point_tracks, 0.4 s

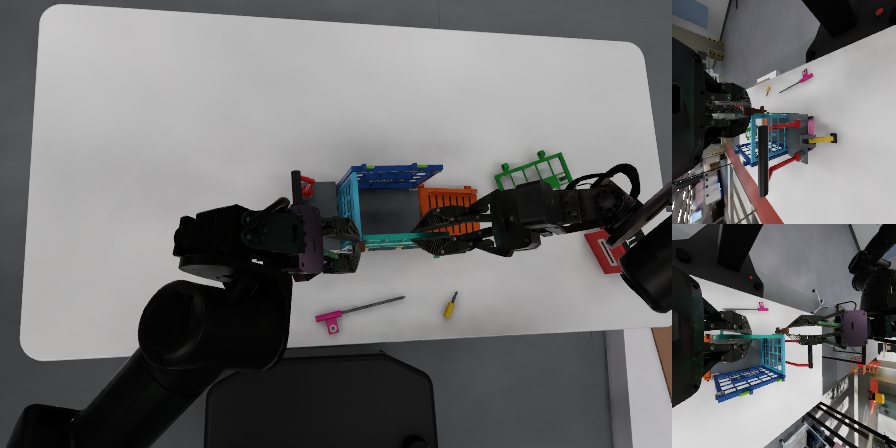R 124 18 721, -83 15 54, -7 -98 17, 8. L 29 32 682, 57 8 82, -7 -99 14, 15. Camera 843, 18 -16 -97
0: (500.3, 223.6, 0.656)
1: (419.9, 245.1, 0.718)
2: (418.0, 226.5, 0.723)
10: (303.3, 242.5, 0.583)
11: (355.3, 234.7, 0.684)
12: (357.1, 259.0, 0.679)

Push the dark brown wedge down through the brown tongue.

0: (499.8, 224.3, 0.658)
1: (419.4, 243.3, 0.721)
2: (418.1, 230.1, 0.724)
10: (303.2, 242.9, 0.585)
11: (354.8, 230.6, 0.687)
12: (357.2, 263.8, 0.680)
